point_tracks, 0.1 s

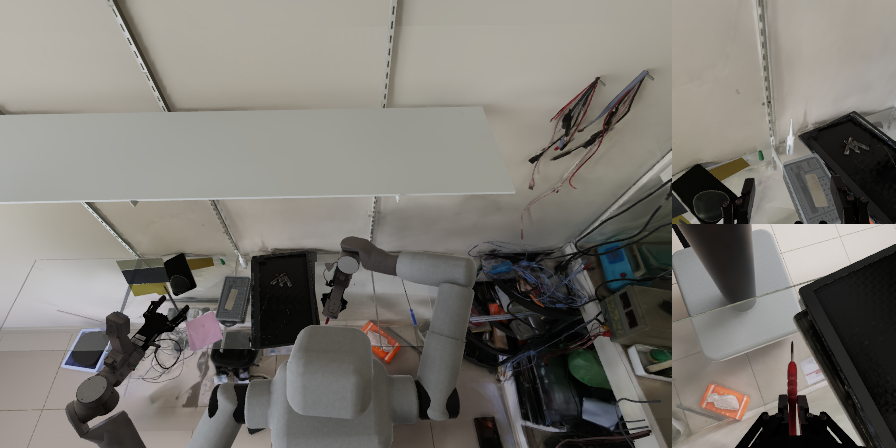R -20 307 1195, -23 80 55, -94 -33 9, 8. L -456 227 967, 36 -62 70, 93 30 -21, 70. Camera 1182, 0 -55 -83
0: (338.5, 288.4, 1.129)
1: (334.2, 314.0, 1.193)
2: (326.5, 311.1, 1.196)
10: (141.5, 341.5, 0.883)
11: (187.2, 310.5, 0.957)
12: (160.4, 299.2, 0.976)

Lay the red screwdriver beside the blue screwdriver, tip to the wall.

0: (338.3, 285.3, 1.109)
1: (332.5, 311.0, 1.174)
2: (327.0, 308.9, 1.176)
